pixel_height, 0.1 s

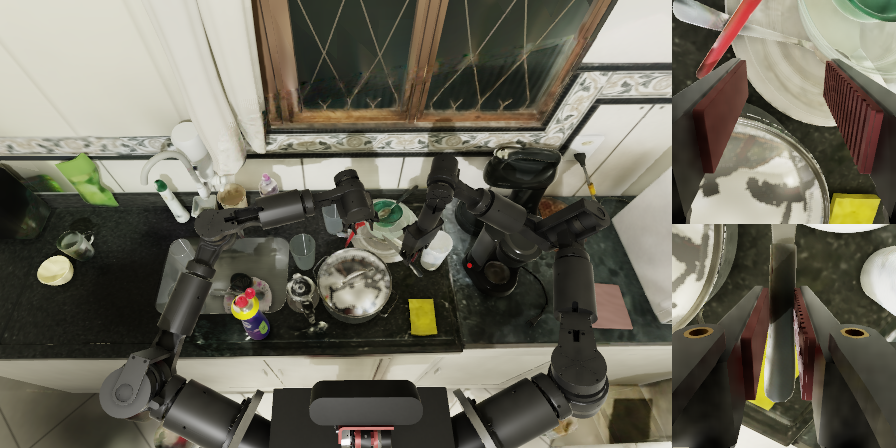R 210 1043 504, -3 100 4, 82 0 57, 14. L 74 1047 616, 16 97 20, 96 -20 18, 44. Camera 1227, -1 86 52, 100 1 0

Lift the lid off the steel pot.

R410259184500500500486 L363235189499526507501
